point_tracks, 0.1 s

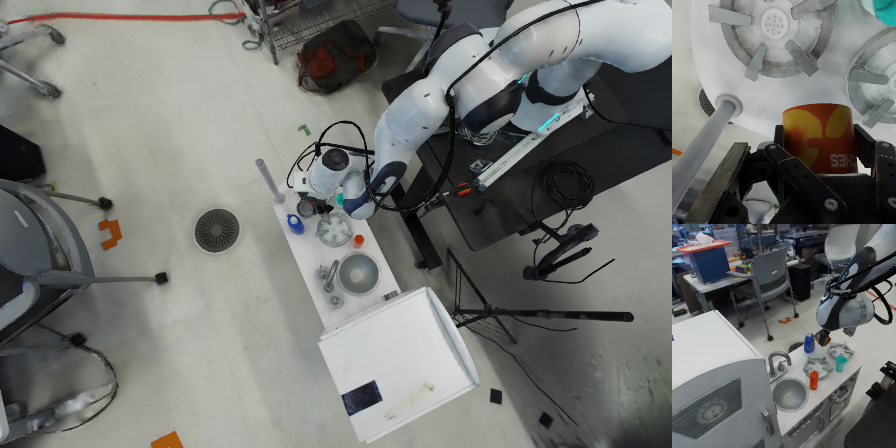R -92 -63 1197, -27 30 91, 71 70 -3, 63. Camera 1256, 0 -24 -97
0: (317.1, 192.7, 1.087)
1: (301.3, 197.7, 1.198)
2: (318.1, 214.4, 1.196)

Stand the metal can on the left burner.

0: (323.2, 187.5, 1.073)
1: (311.7, 197.4, 1.184)
2: (320.8, 205.7, 1.183)
